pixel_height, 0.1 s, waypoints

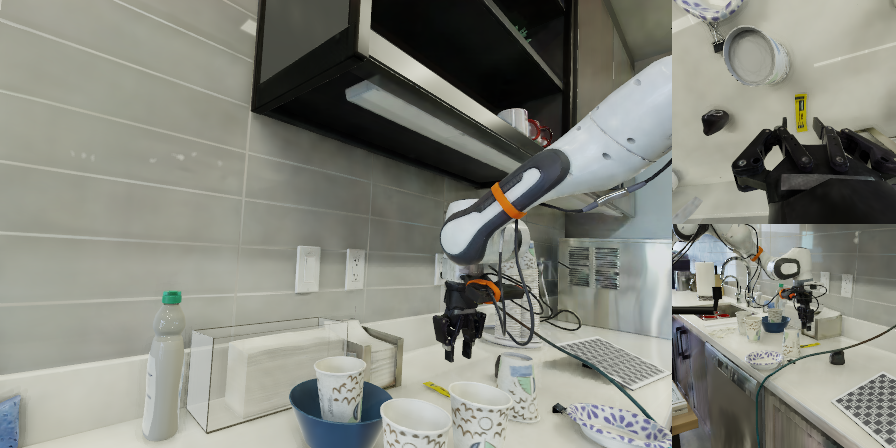R 289 222 787, 2 99 10, -89 7 -45, 50. Camera 316, 0 -7 100, 100 -6 0

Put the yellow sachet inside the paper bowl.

R449359080492492502499
